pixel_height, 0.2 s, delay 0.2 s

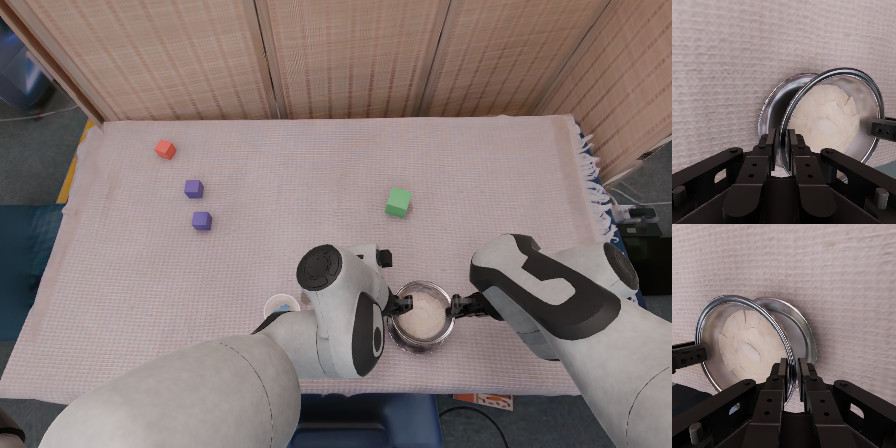R 246 770 132, -40 92 -3, 92 40 -4, 9. L 112 773 134, 42 91 -2, 91 -42 -1, 10. Camera 858, 0 92 39, 100 0 0

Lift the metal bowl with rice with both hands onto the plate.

R456315085505498502491 L392316084500498499490
